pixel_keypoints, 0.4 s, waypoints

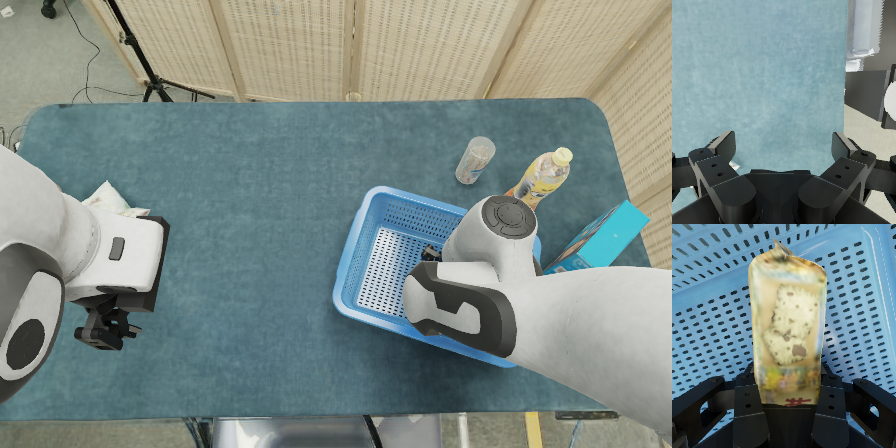R 216 115 845, -2 38 92, 78 58 -23, 40. L -253 90 545, -1 38 93, -4 93 -38, 85. Camera 860, 2 -38 -93

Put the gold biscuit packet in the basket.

R625558504596573503618597505
